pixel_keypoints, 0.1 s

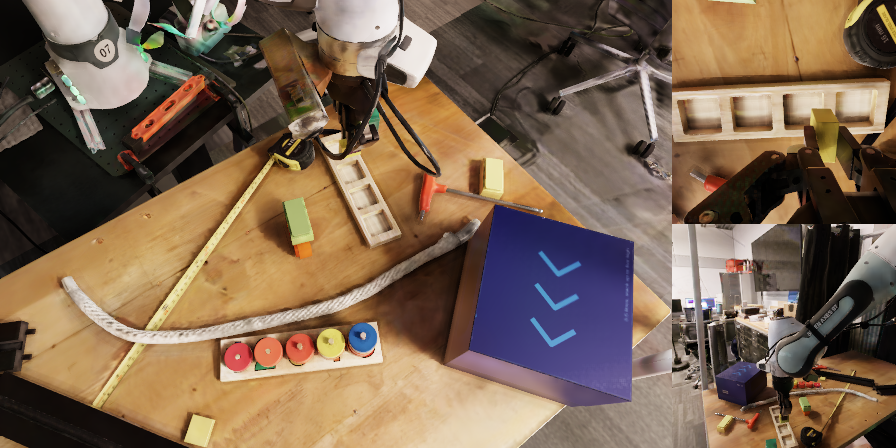R 22 -124 645, -1 46 89, -33 -84 43, 15. Camera 602, 0 -45 -89

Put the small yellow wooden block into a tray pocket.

R520306512520398516515383505
